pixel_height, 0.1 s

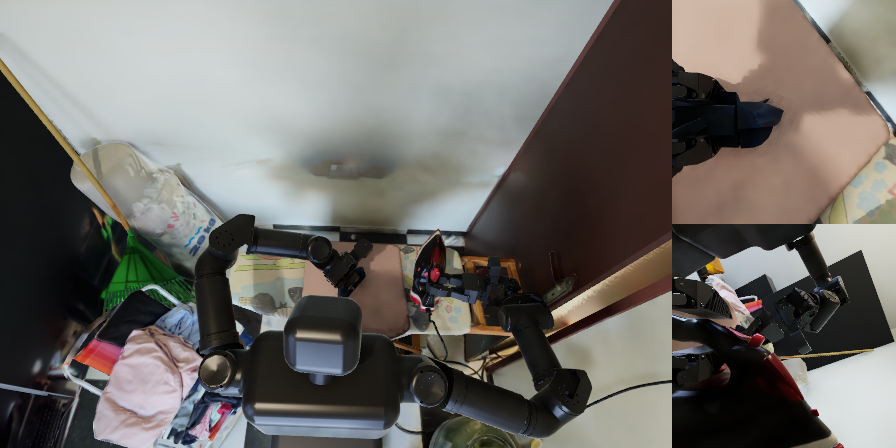R 307 1079 436, -98 11 17, 20 38 91, 28. L 61 1215 491, 17 97 18, 72 0 -69, 23. Camera 1252, 1 86 52, 100 -1 0

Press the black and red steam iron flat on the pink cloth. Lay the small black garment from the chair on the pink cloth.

R423279185479500505472 L350283028500500501521
